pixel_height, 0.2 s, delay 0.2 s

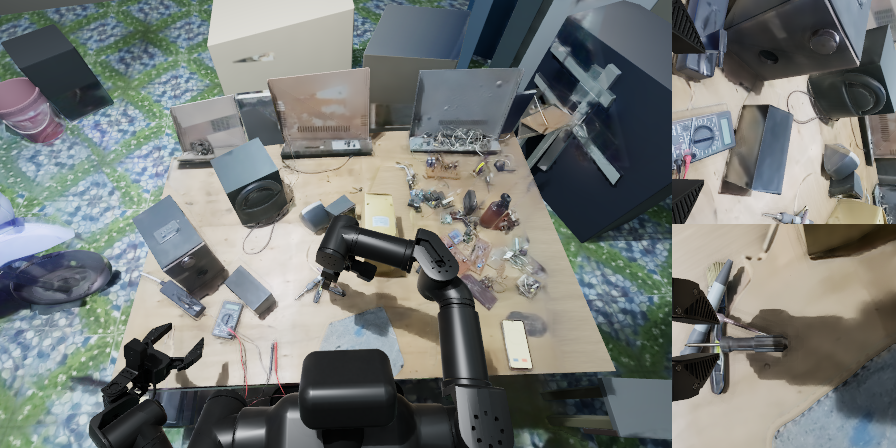R -27 1096 396, -13 99 7, -35 2 -94, 28. L -441 1026 214, 30 58 76, 93 1 -37, 108. Camera 1182, 0 87 49, 100 0 0

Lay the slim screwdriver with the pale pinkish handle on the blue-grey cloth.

R320264116509535518499
